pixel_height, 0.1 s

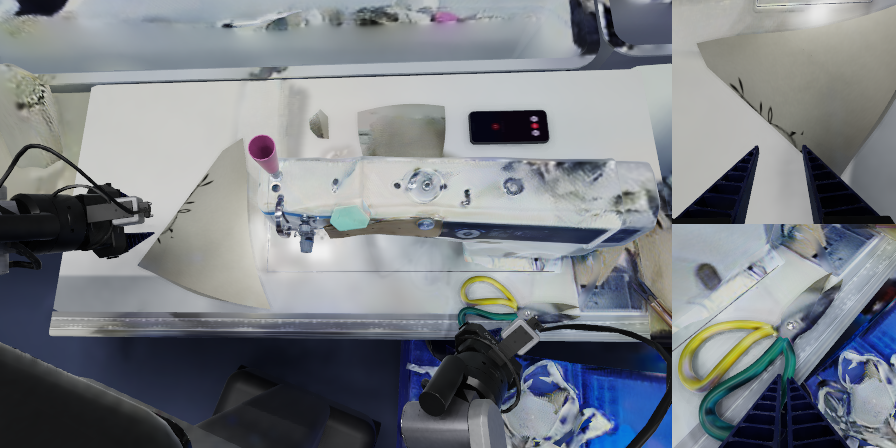R 249 850 15, 51 72 48, 69 0 -73, 8. L -402 765 217, 38 89 27, 14 23 -96, 45. Camera 861, -6 96 26, 100 7 0

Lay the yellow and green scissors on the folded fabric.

R501334017500500500492 L136209101497490502501
